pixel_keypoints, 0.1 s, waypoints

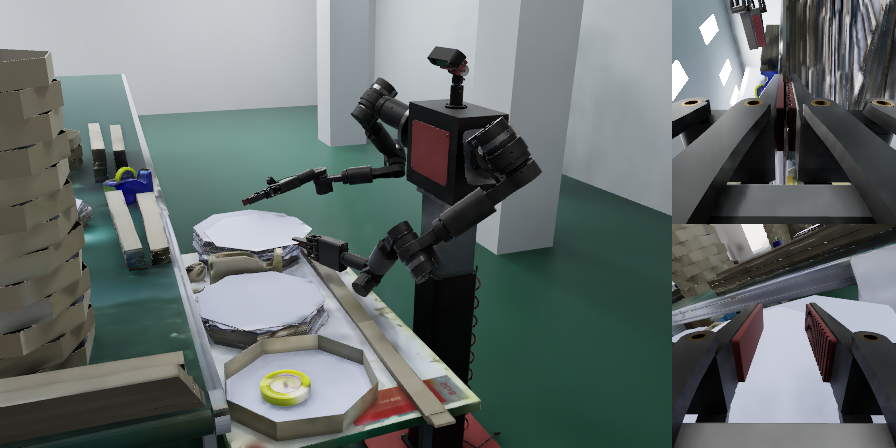R -328 -86 2357, -73 36 -58, -60 8 80, 35. L -135 58 2158, -73 -23 64, 0 94 34, 2. Camera 921, 0 -94 -34

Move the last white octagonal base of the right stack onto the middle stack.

R447446501427458498419466501 L486538500461527499461523501
